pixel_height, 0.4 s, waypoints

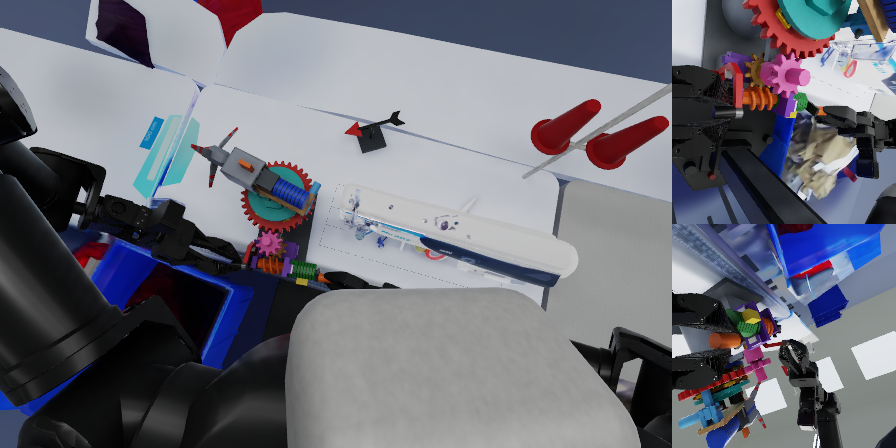R -16 737 27, -92 10 38, 7 -91 40, 19. L -223 723 59, 69 67 -29, -15 -26 -95, 15. Camera 863, 0 98 20, 100 0 0

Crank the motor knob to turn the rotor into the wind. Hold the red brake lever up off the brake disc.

R327288107499500500484 L235265140500500500485
